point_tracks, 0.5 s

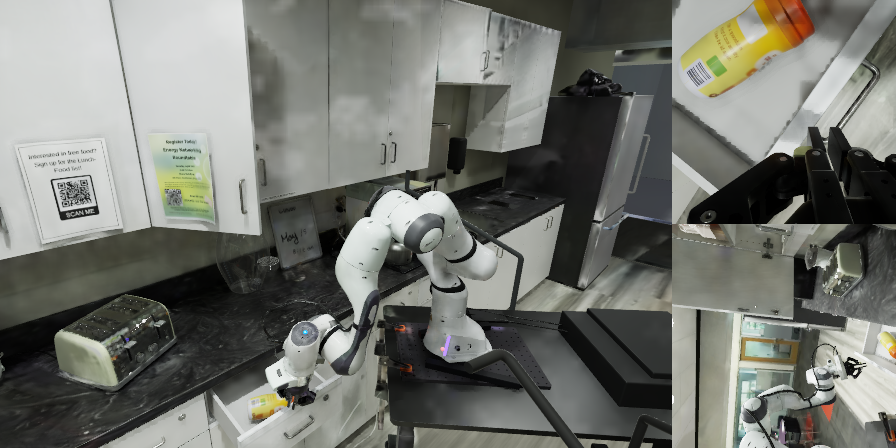R -135 550 1125, -17 80 58, 94 31 -15, 11. Camera 883, 0 -94 -33
0: (296.0, 382.0, 1.056)
1: (287.3, 401.6, 1.128)
2: (296.6, 405.5, 1.123)

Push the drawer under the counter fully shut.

0: (303.3, 409.0, 1.036)
1: (292.9, 421.8, 1.117)
2: (299.4, 422.2, 1.121)
